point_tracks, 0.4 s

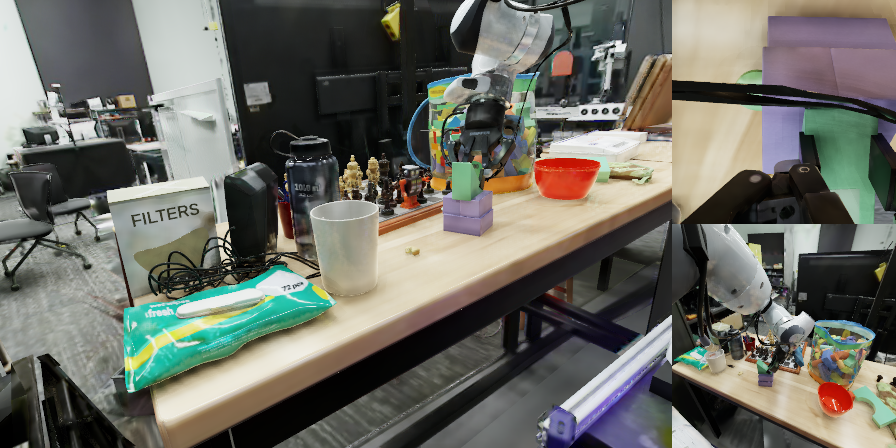R 274 -83 737, -23 97 -12, 78 11 -61, 31. Camera 271, -8 -94 -32
0: (483.1, 126.7, 0.751)
1: (459.8, 182.1, 0.753)
2: (485.4, 183.1, 0.721)

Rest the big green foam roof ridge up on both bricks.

0: (482.8, 126.3, 0.753)
1: (467.0, 181.7, 0.745)
2: (477.1, 182.1, 0.732)
